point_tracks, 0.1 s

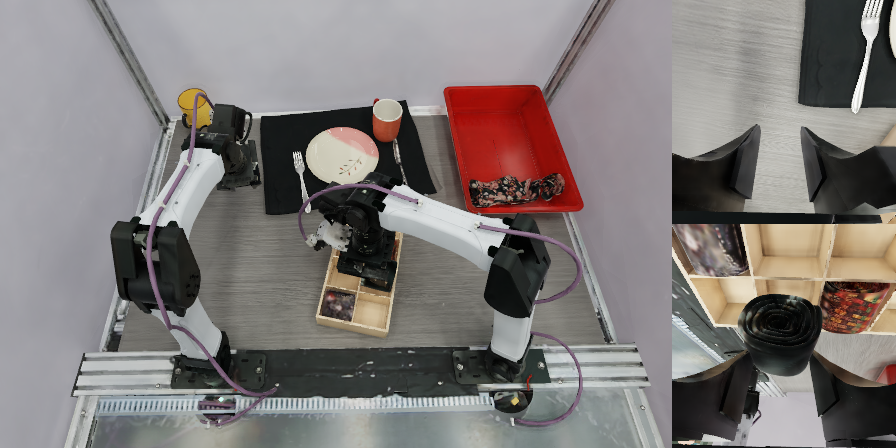R 96 96 840, 1 56 83, 22 -81 54, 56. L -222 -100 934, -8 -2 100, 98 -16 8, 40. Camera 911, -2 -48 -87
0: (386.0, 239.6, 0.741)
1: (377.7, 284.8, 0.820)
2: (383.3, 253.6, 0.861)
10: (233.7, 177.0, 0.815)
11: (255.3, 180.2, 0.936)
12: (230.3, 184.0, 0.932)

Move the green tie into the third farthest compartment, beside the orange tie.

0: (386.4, 239.0, 0.740)
1: (379.4, 278.5, 0.827)
2: (383.0, 258.1, 0.854)
10: (233.7, 177.1, 0.815)
11: (255.4, 180.2, 0.936)
12: (230.2, 184.0, 0.932)
